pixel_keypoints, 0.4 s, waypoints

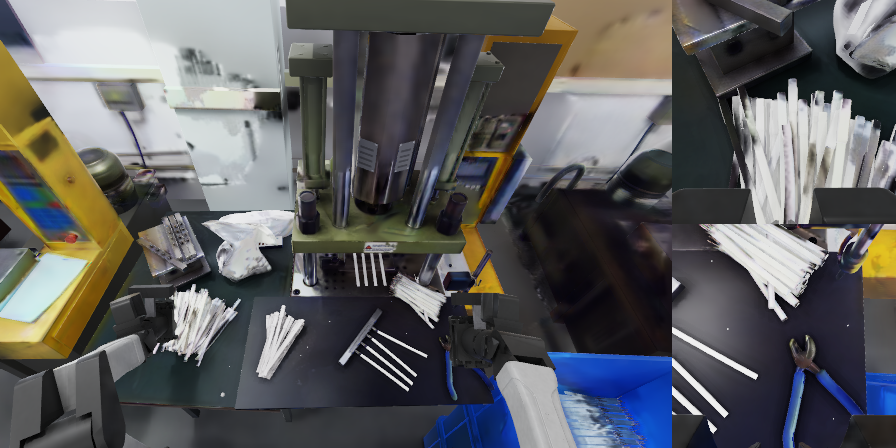R 279 305 719, -4 24 97, 100 2 4, 27. L -444 281 859, -10 -6 99, 100 -1 10, 6. Camera 909, 3 -69 -72

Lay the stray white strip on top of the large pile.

R648714501613698501631698501 L322691510347665508341665510
